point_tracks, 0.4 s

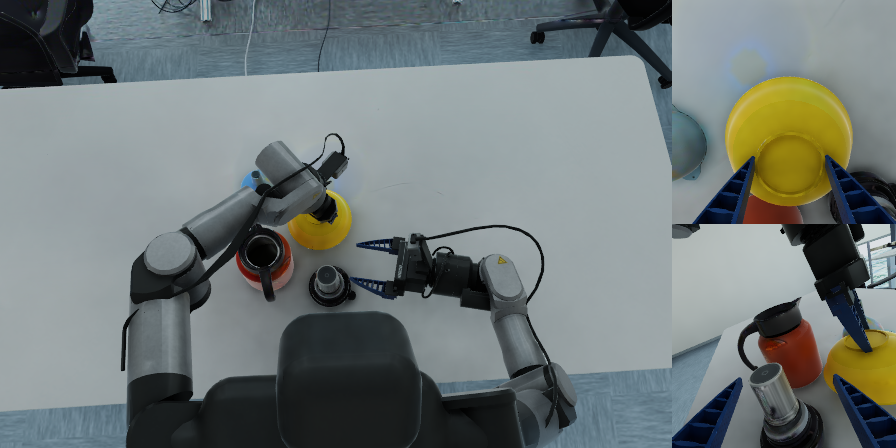R 49 82 1259, -98 -13 12, 18 -80 57, 80. L -41 -31 1333, 15 16 98, 81 54 -21, 59. Camera 1363, 0 -31 -95
0: (416.1, 270.8, 1.244)
1: (355.3, 283.0, 1.230)
2: (362.8, 243.3, 1.288)
10: (306.7, 199.6, 1.216)
11: (331.9, 219.7, 1.325)
12: (303.4, 200.9, 1.342)

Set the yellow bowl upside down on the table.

0: (412.8, 271.1, 1.239)
1: (352.7, 289.1, 1.239)
2: (358.6, 246.4, 1.286)
10: (308.9, 202.6, 1.228)
11: (328.3, 220.0, 1.341)
12: (307.0, 205.3, 1.352)
